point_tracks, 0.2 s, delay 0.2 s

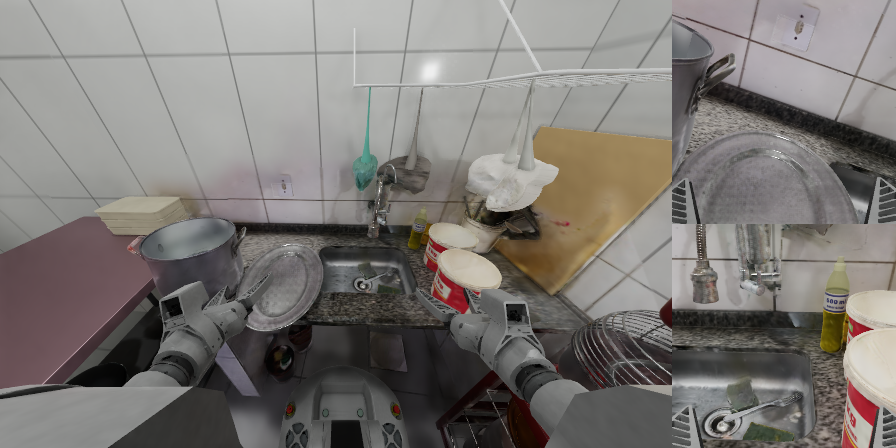R 286 184 507, 0 -17 99, 100 -1 0, 119. L -235 160 506, 0 -22 98, 95 -31 -7, 119. Base. Camera 774, -1 -84 -54
0: (474.7, 322.9, 0.388)
1: (416.5, 292.6, 0.507)
2: (468.0, 292.2, 0.507)
10: (222.6, 314.0, 0.389)
11: (272.7, 275.9, 0.501)
12: (225.4, 290.7, 0.511)
base: (0.000, 0.000, 0.000)

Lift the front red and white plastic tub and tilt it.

0: (474.6, 323.0, 0.388)
1: (416.5, 292.7, 0.507)
2: (468.0, 292.2, 0.507)
10: (222.7, 314.0, 0.389)
11: (272.7, 275.9, 0.501)
12: (225.4, 290.7, 0.511)
base: (0.019, 0.007, 0.003)
